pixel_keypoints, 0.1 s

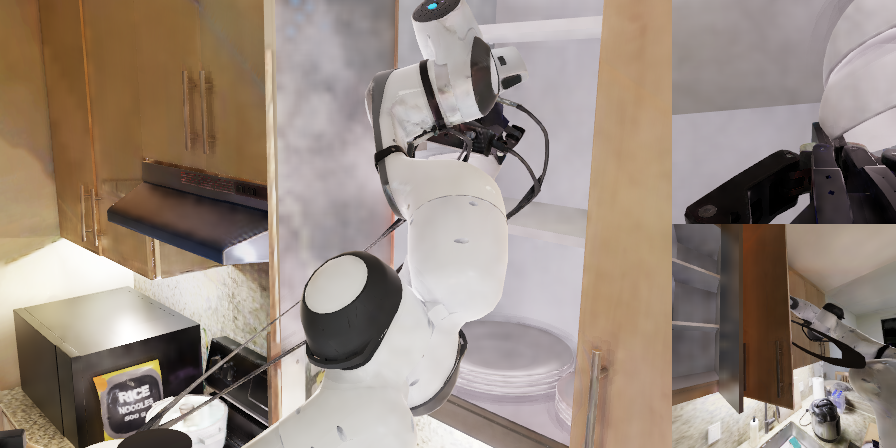R 284 -120 1163, 43 52 74, -73 -29 62, 5. Camera 545, 0 -98 -21

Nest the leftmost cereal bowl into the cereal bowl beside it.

R637342501659407504650404501
